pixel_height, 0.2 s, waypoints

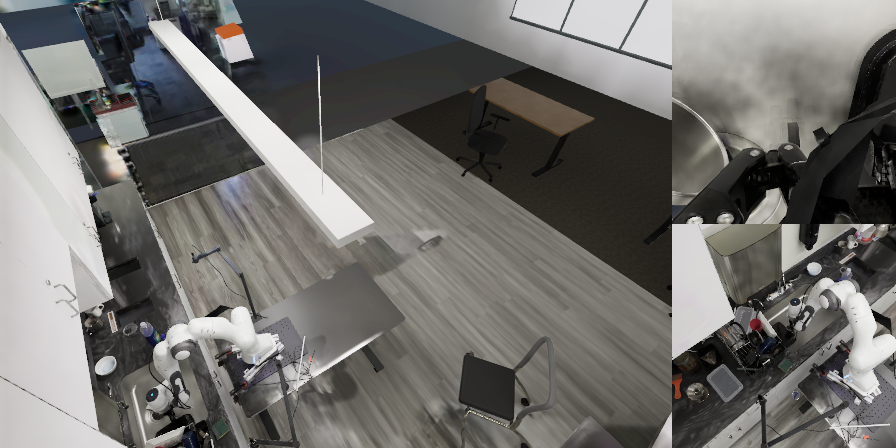R -988 2352 652, 1 100 -1, 64 -2 -77, 46. Camera 2381, 0 72 69, 100 0 0

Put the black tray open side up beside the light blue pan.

R174413038501510500501
